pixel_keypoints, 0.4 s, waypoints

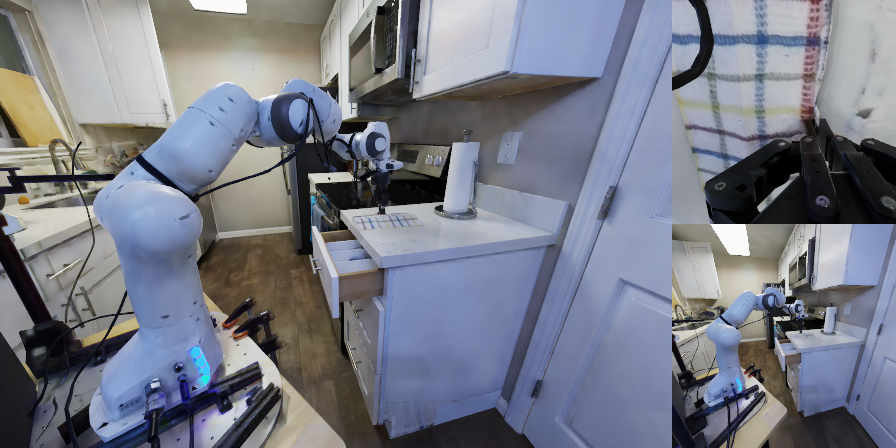R 194 -56 1004, 10 94 32, -14 -30 94, 9. Camera 324, -2 -94 -34

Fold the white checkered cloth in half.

R546439513549481523547479511
